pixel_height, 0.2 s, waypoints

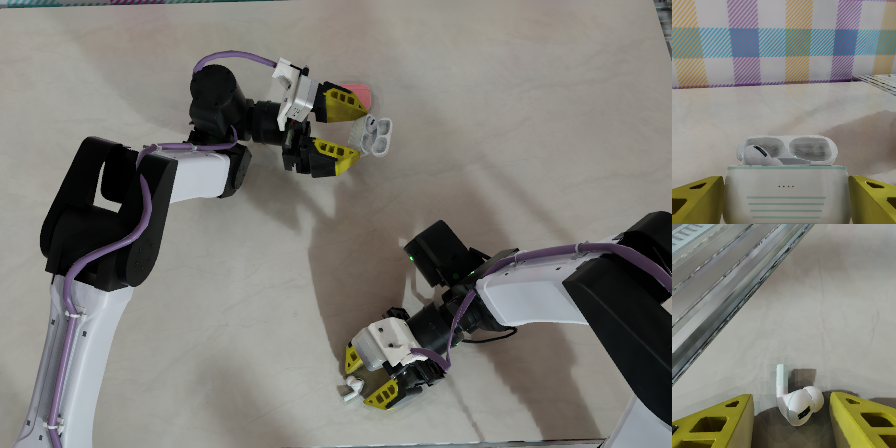R 24 783 145, -76 47 -46, -51 2 86, 38. L 17 703 452, 98 -3 -18, -18 -2 -98, 59. Camera 795, -1 91 42, 100 1 0

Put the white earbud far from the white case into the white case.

R362379012501502500501 L356134092500499500488
